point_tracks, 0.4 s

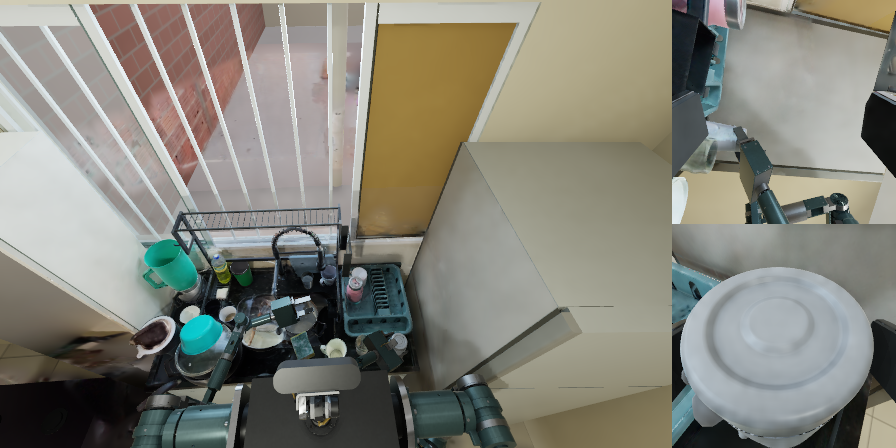R 268 517 1199, 72 1 69, 52 65 -56, 80. L -120 361 1239, 95 -27 16, -11 -76 -64, 79. Camera 1544, 1 -65 -76
0: (381.0, 352.1, 1.117)
1: (390.7, 333.5, 1.227)
2: (405.6, 354.0, 1.171)
10: (282.8, 313.3, 1.220)
11: (307.2, 298.3, 1.207)
12: (311.0, 310.9, 1.271)

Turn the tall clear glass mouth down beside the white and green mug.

0: (381.2, 351.6, 1.112)
1: (390.9, 333.0, 1.223)
2: (405.9, 353.6, 1.167)
10: (282.8, 313.7, 1.221)
11: (307.1, 298.5, 1.208)
12: (311.0, 311.3, 1.272)
